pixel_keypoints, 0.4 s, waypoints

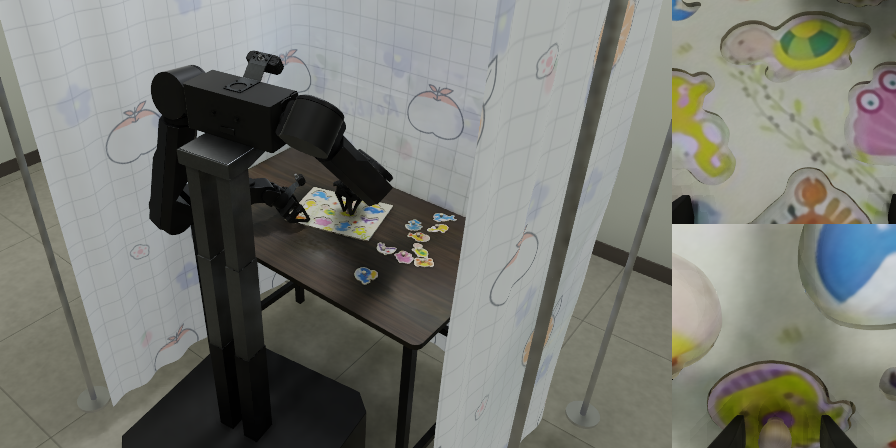R 41 -46 2190, -7 87 49, 65 41 -64, 31. L -112 -37 2176, 65 40 64, 42 52 -74, 81. Base. Camera 1217, 0 -83 -56

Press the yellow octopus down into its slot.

R515430499506474500518485497 L439464500469499502460478499 B500500500
